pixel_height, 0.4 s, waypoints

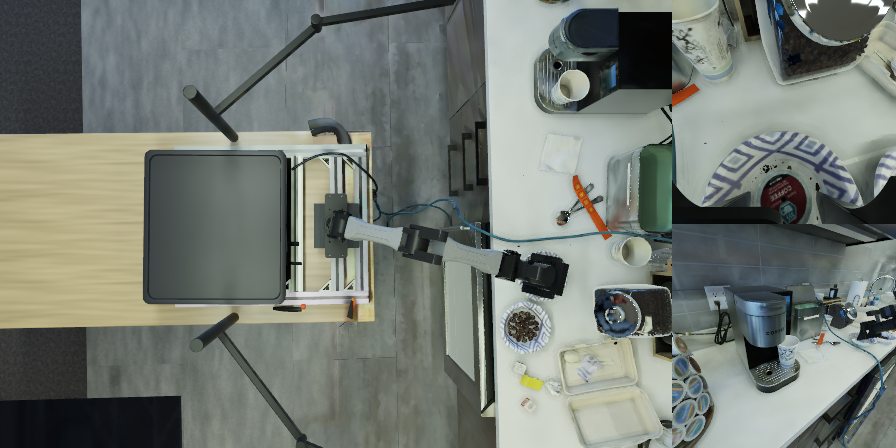R 623 1965 -102, 76 62 -18, -24 0 -97, 69. Camera 1995, 0 100 3, 100 0 0

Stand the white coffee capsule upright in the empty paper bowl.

R549277122496500483505
